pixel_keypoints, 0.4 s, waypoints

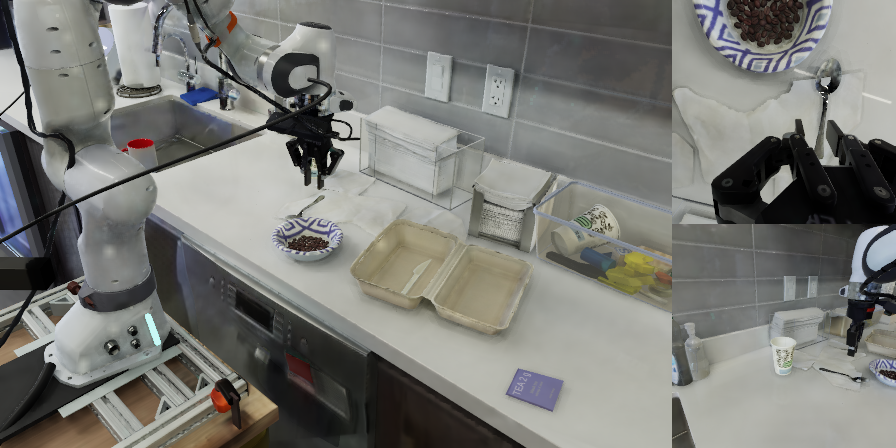R -49 -96 1348, -2 86 51, -88 -26 40, 31. Camera 688, 0 -86 -50

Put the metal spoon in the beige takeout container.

R473358516482434516466428515
